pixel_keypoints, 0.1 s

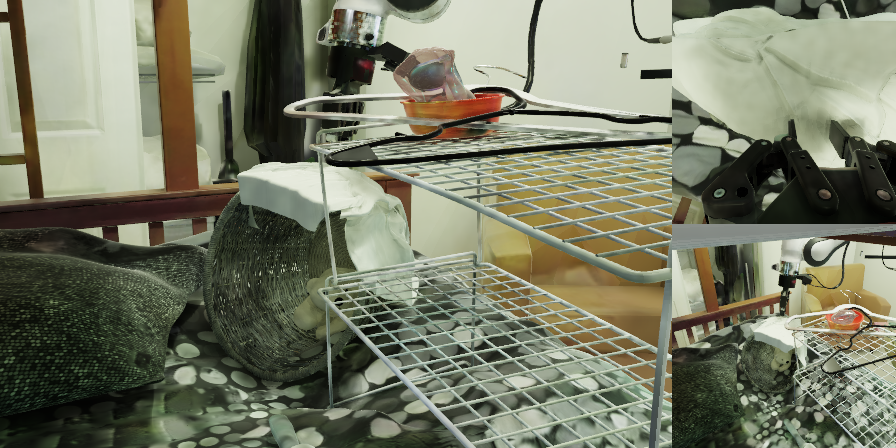R 1 -116 1092, -16 98 13, -33 7 -94, 40. Camera 426, 0 -97 -23

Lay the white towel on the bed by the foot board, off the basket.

R512293501505404501492402502
